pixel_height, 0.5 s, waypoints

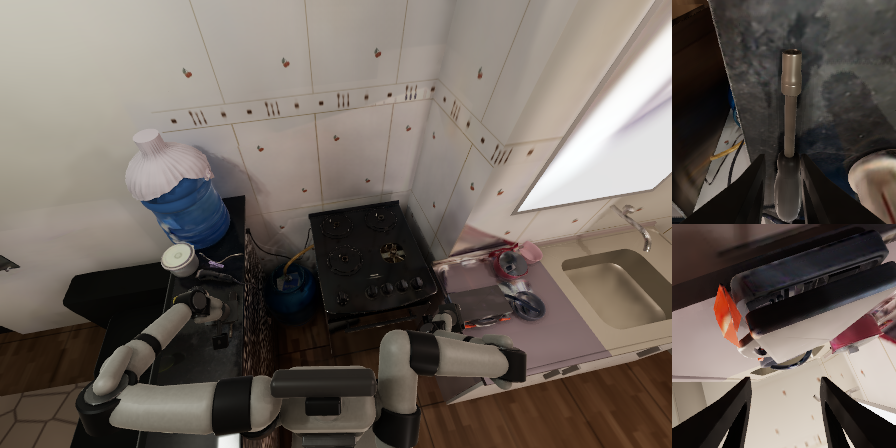R 454 1112 435, 70 63 33, -13 -34 93, 44. L -395 978 386, -3 98 21, -99 0 -15, 22. Camera 1159, -2 77 63, 100 3 0

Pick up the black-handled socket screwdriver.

R460316047500500500501 L232318156501500500499
